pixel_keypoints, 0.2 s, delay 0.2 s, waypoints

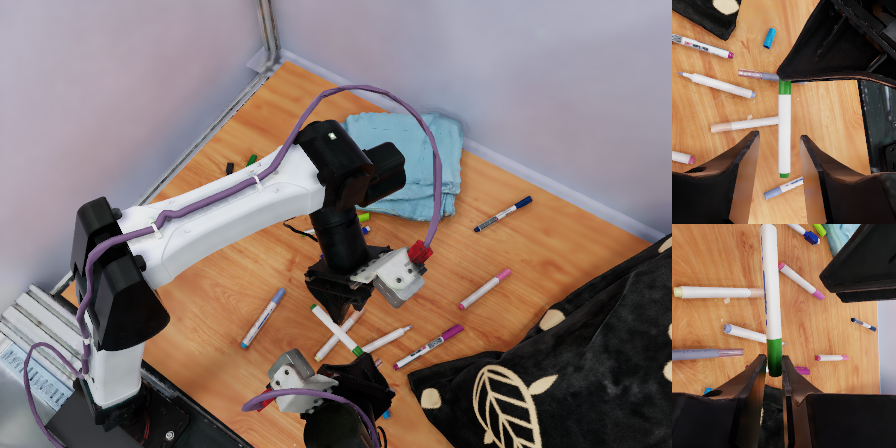R 34 196 616, -12 -51 85, 54 -75 -38, 11. L 18 122 604, 29 90 33, -69 44 -57, 35. Camera 772, -1 -43 -90

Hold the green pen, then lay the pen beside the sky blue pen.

R539820500519709497526697504 L486519498497652490526618496
